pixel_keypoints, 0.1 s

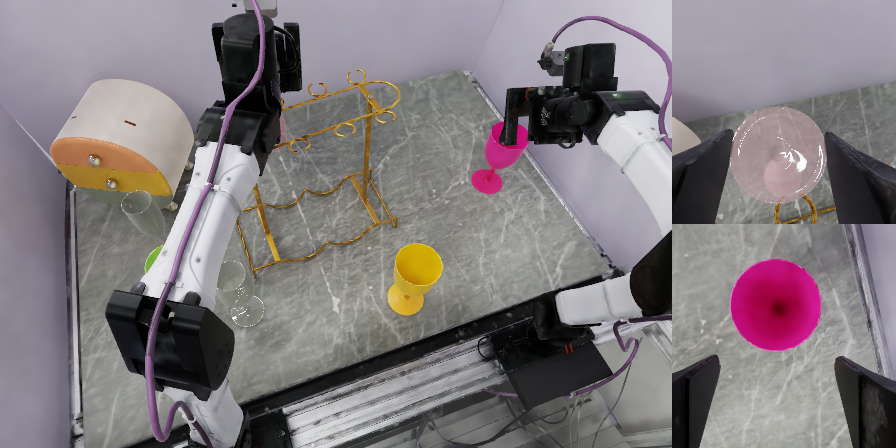R 380 -177 830, -4 -22 97, 100 -5 3, 91. L -121 -268 679, -11 -76 64, 99 -6 10, 69. Camera 833, 0 -51 -86

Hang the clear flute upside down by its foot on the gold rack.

R722370503660371503716367503 L427319500441256497412257503
